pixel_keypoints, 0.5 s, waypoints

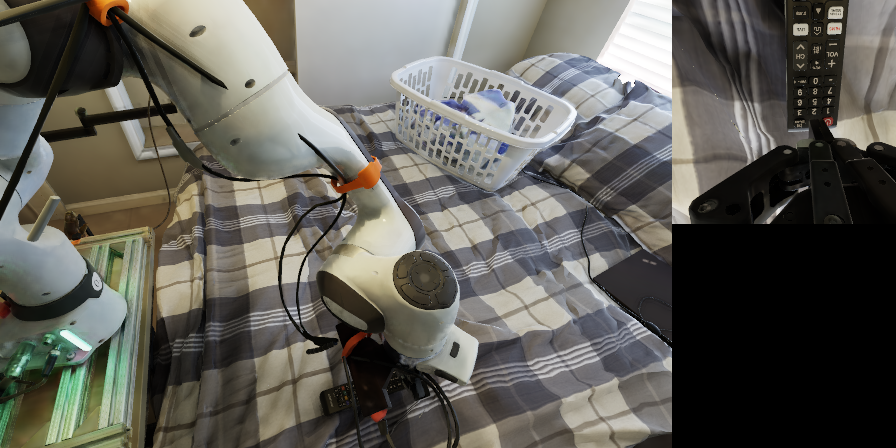R 124 275 624, 8 63 77, -29 -73 62, 0. Camera 779, 4 -69 -72

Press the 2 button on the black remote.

R571696514567734513562718512
